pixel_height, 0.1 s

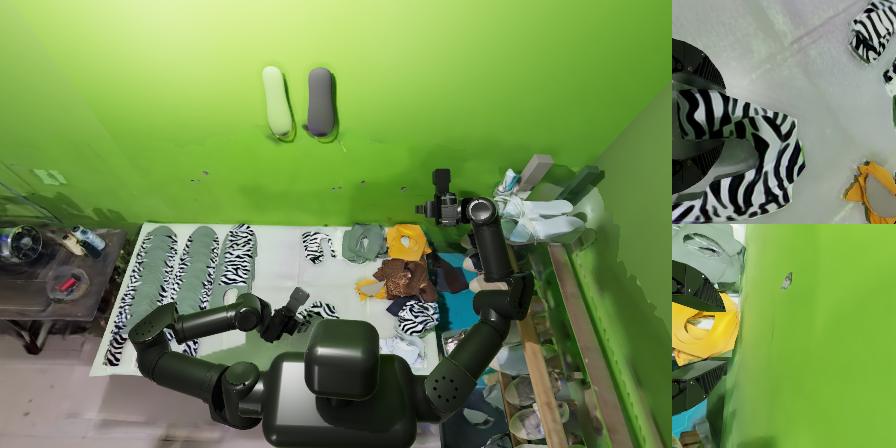R 334 1049 705, -3 83 56, 100 0 6, 52. L -116 1282 378, 25 90 34, 80 0 -60, 53. Camera 1328, 1 85 52, 100 -1 0

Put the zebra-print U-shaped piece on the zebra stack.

R427209279500500500501 L302300047501472499496
